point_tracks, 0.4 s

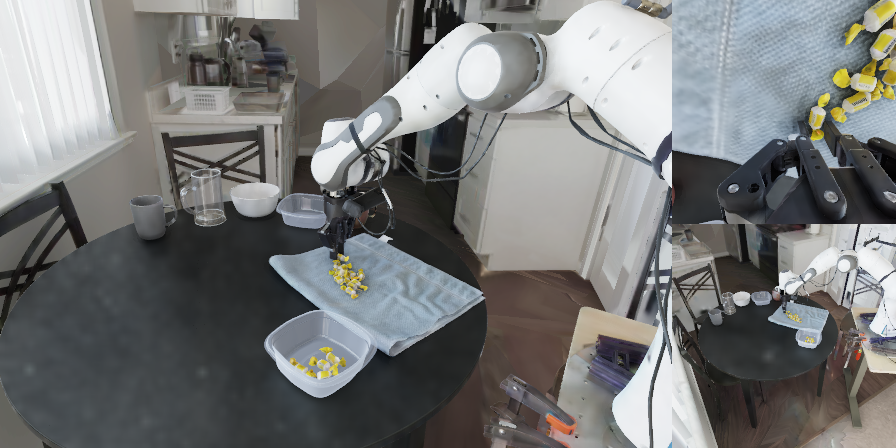R 2 75 1124, -2 91 41, -58 32 -75, 24. Camera 550, 2 -91 -41
0: (337.9, 210.2, 1.075)
1: (341.6, 249.8, 1.141)
2: (331.8, 256.0, 1.108)

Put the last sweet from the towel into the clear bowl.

0: (338.6, 209.6, 1.074)
1: (342.5, 249.2, 1.139)
2: (332.7, 255.6, 1.106)
